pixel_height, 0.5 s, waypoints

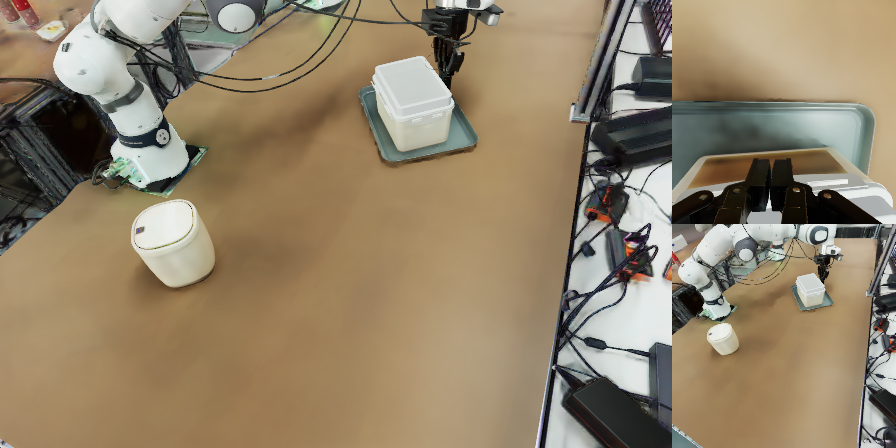R 199 639 995, -6 99 -15, 22 -13 -97, 1. Camera 743, -9 75 65, 99 12 0

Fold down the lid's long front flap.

R444087096498499501500
